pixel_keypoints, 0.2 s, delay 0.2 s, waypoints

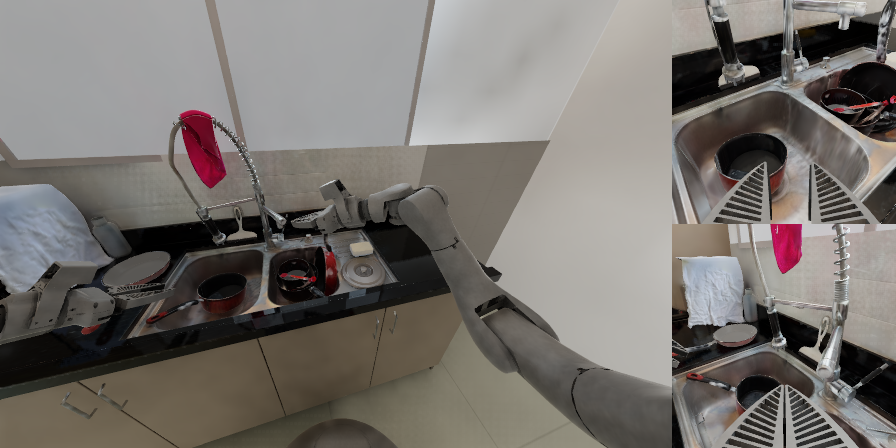R -133 -3 616, -85 14 51, 40 -46 80, 0. L -501 192 545, 32 12 94, 92 20 -34, 38. Base. Camera 559, 0 -87 -50

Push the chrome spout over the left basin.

R490490501458501502461497502 L267614501336603498322593503 B520501493
